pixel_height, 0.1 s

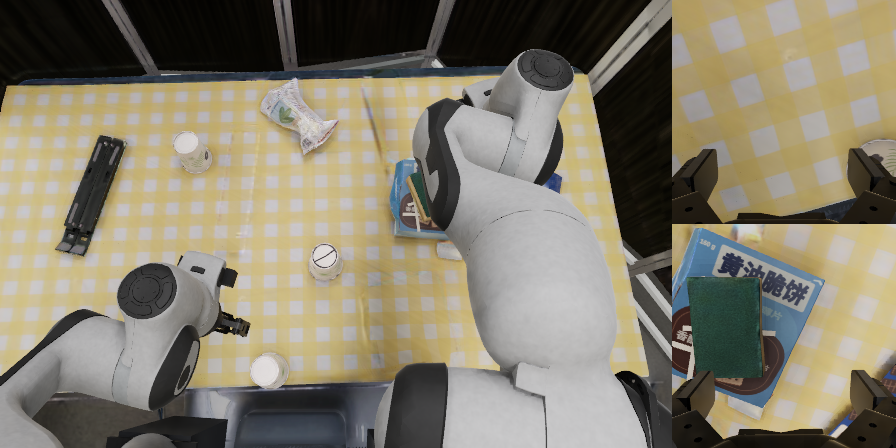R 256 842 353, 0 100 0, 95 0 33, 85. L -220 903 84, 1 100 -2, 96 -2 -26, 80. Camera 1012, 0 96 29, 100 0 0

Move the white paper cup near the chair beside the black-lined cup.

R473173170500500500501 L246355122501499502501
